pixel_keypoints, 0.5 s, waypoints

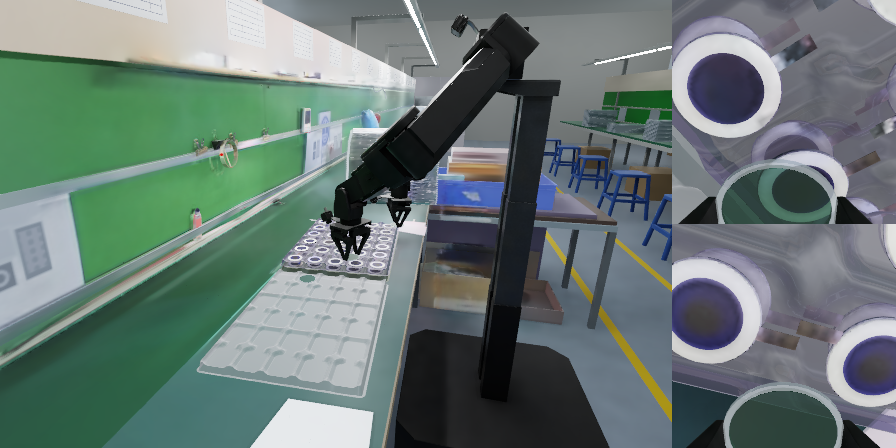R 213 -7 1370, 0 95 31, -8 -31 95, 46. L 41 81 1084, 2 95 31, 70 -24 67, 45. Camera 472, 0 -95 -31

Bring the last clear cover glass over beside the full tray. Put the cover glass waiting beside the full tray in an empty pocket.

R574454455574511458569503453 L494485456502546455487555458
